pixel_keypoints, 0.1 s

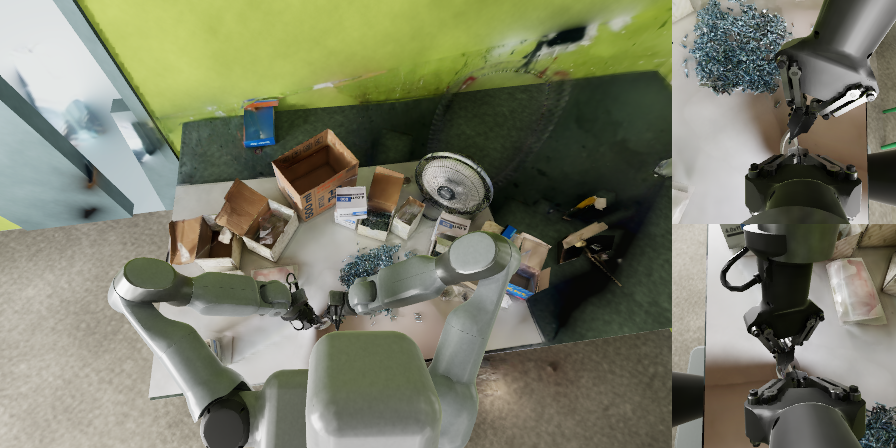R -40 322 1172, -41 42 81, -1 -89 45, 2. L -51 348 1187, 47 44 77, 30 74 -61, 1. Camera 1288, 1 -45 -89

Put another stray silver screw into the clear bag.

R502627505488639507488635502 L467634500486648503485644497
